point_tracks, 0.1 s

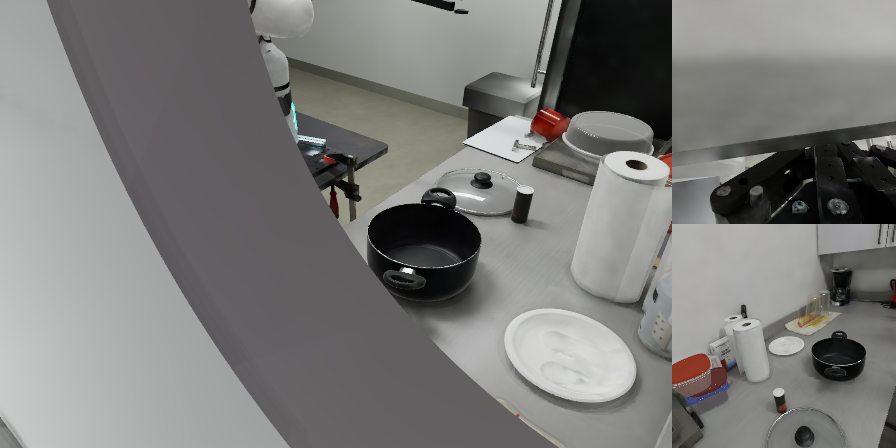R -441 263 1206, -48 87 14, -64 -45 63, 0. Camera 781, 0 -83 -56
0: (156.9, 297.9, 1.189)
1: (134.8, 347.5, 1.199)
2: (131.0, 342.1, 1.212)

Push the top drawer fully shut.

0: (154.5, 299.2, 1.183)
1: (131.4, 348.9, 1.192)
2: (127.7, 343.3, 1.205)
